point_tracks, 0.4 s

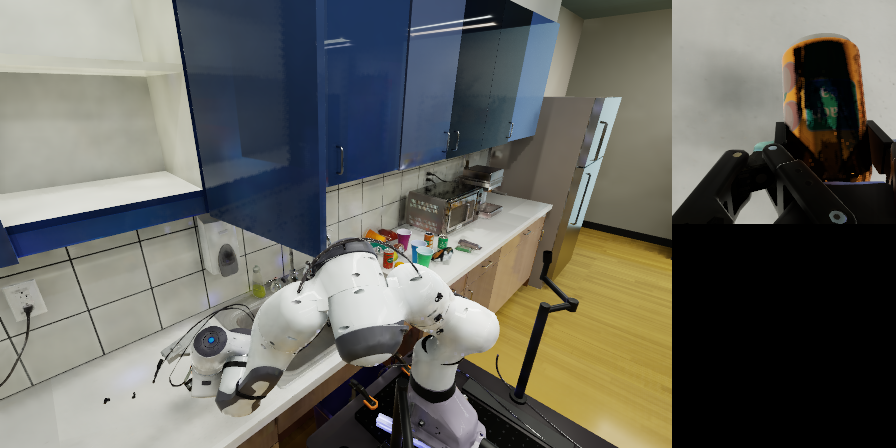R -383 458 967, -31 58 75, 63 -47 62, 58. Camera 907, 0 -93 -38
0: (209.8, 365.9, 0.877)
1: (197.6, 385.7, 0.943)
2: (220.4, 366.0, 0.992)

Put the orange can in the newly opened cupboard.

0: (212.6, 362.3, 0.873)
1: (206.9, 377.6, 0.951)
2: (218.1, 368.1, 0.975)
